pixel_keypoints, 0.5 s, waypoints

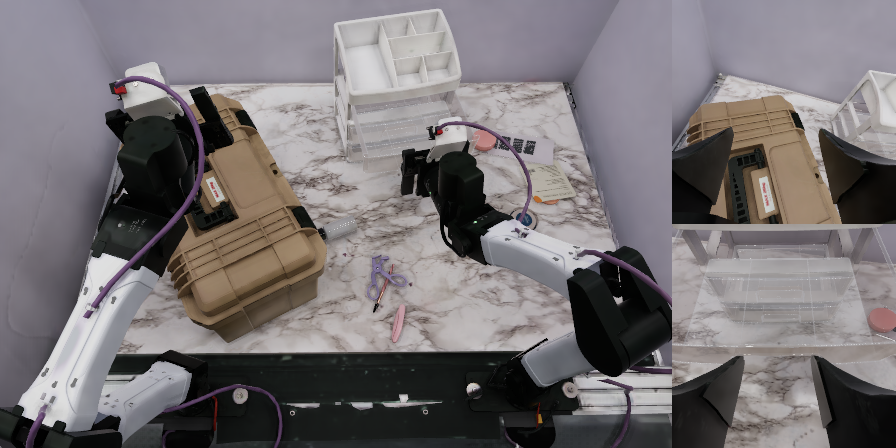R 170 -122 971, -19 -70 69, 98 -18 9, 67. L -231 -164 741, -17 -82 55, 96 -25 -7, 87. Camera 952, 0 -49 -87

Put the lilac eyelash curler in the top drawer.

R608485492568427493608417492
